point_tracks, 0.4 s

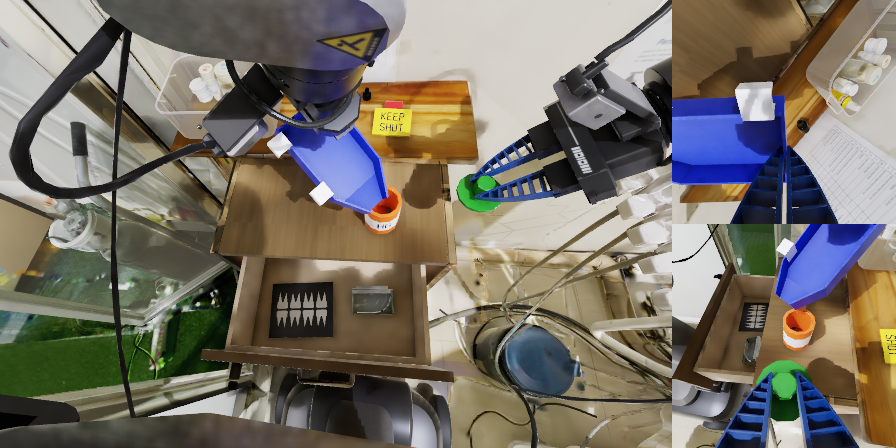R 195 -49 370, -71 33 63, -6 -91 41, 22. L -37 -156 375, -13 -10 99, -64 -75 -16, 3. Camera 444, -9 -40 -91
0: (605.2, 138.9, 0.295)
1: (489.9, 200.5, 0.362)
2: (481.2, 173.0, 0.379)
10: (312.2, 65.1, 0.257)
11: (302.1, 98.9, 0.373)
12: (313.6, 113.1, 0.377)

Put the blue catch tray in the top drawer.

0: (605.3, 139.2, 0.295)
1: (487.7, 193.3, 0.366)
2: (483.5, 180.2, 0.374)
10: (284.9, 108.1, 0.261)
11: (284.7, 137.8, 0.379)
12: (296.0, 148.2, 0.381)
